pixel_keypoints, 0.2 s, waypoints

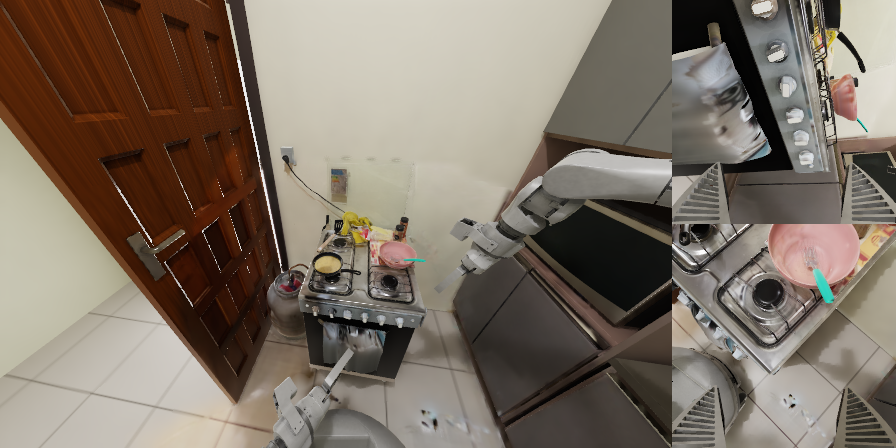R 369 182 629, -16 69 70, 82 -30 49, 119. L 23 444 613, 60 -22 77, 27 -85 -45, 119. Base. Camera 665, 0 -85 -53

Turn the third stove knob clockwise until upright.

R637552501601598501624570501 L482760500514691500501725500 B529498508
